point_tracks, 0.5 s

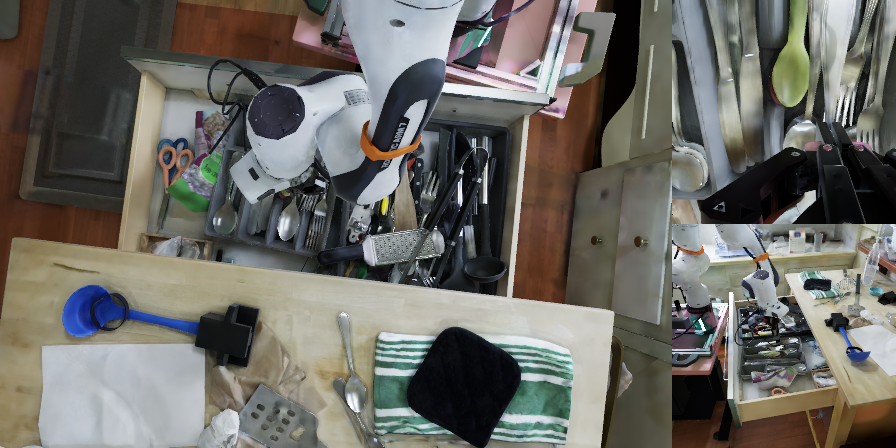R -80 -65 849, -3 20 98, 98 20 -2, 6. Camera 751, -1 -3 -100
0: (291.0, 171.6, 0.731)
1: (289.2, 189.6, 0.849)
2: (302.1, 192.2, 0.849)

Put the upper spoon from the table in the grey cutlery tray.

0: (289.2, 176.3, 0.777)
1: (289.1, 193.2, 0.894)
2: (298.6, 195.1, 0.894)
